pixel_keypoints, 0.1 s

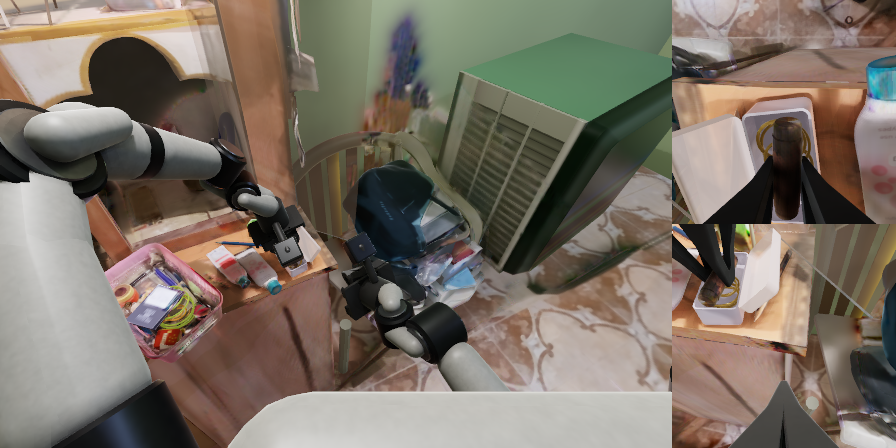R 20 104 658, -50 -16 85, 81 -42 40, 0. L -100 62 703, 20 71 68, -90 41 -17, 16. Base. Camera 581, -1 -69 -72

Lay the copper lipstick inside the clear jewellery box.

R547609500506582500514574500 L437486509450549510459543506 B500500500
